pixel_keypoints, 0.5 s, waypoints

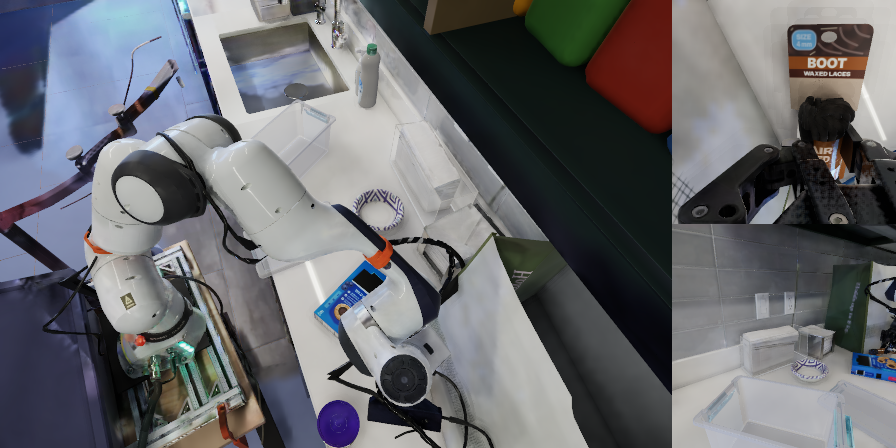R 152 313 885, 16 27 95, -98 -9 19, 26. Camera 949, 0 -56 -83

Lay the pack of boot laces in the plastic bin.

R545648437557653445540649444
